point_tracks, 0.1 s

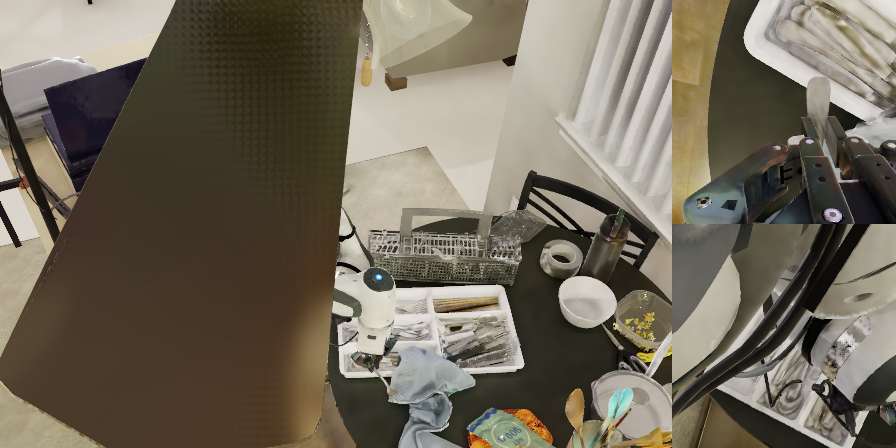R 97 369 1807, 0 71 70, 83 -39 39, 13. Camera 1668, 0 -69 -72
0: (374.7, 338.1, 1.722)
1: (367.9, 368.5, 1.800)
2: (378.3, 362.5, 1.813)

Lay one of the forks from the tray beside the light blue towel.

0: (377.7, 361.5, 1.738)
1: (372.3, 387.7, 1.822)
2: (379.2, 385.1, 1.828)
